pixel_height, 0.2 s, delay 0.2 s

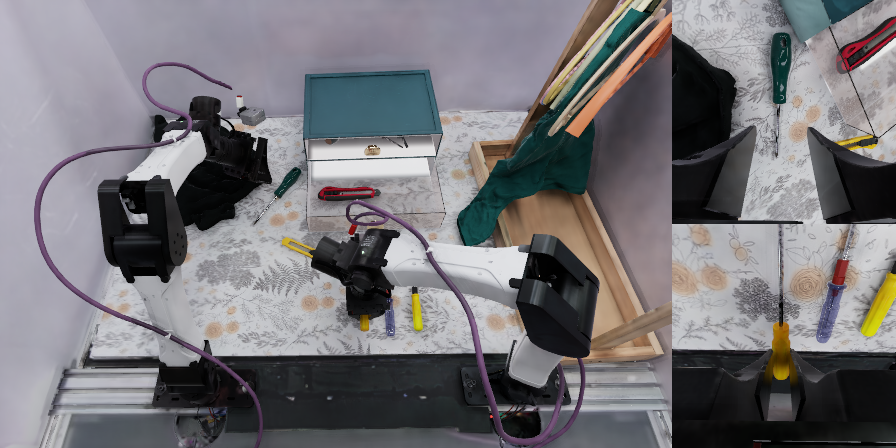R 34 780 263, -1 98 18, 100 0 1, 18. L -206 749 597, 51 76 41, 82 -28 -50, 52. Camera 853, -3 85 52, 100 3 0

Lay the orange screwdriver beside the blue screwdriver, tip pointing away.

R362320018499500501482 L260175104500500500501
